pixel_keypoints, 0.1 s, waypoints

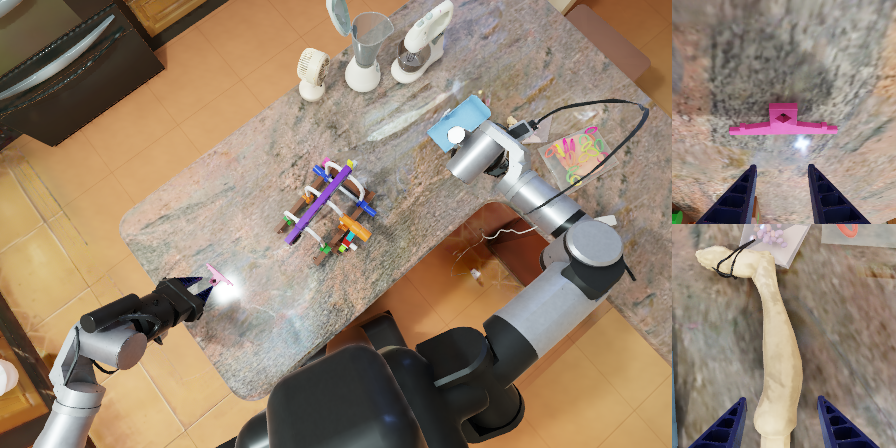R 430 -188 942, 53 -19 82, 50 86 -13, 46. L -338 155 885, 25 -17 95, -79 -61 10, 36. Camera 960, 0 -17 -99

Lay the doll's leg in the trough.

R648401509648382508663415508 L337617500361579500379601499
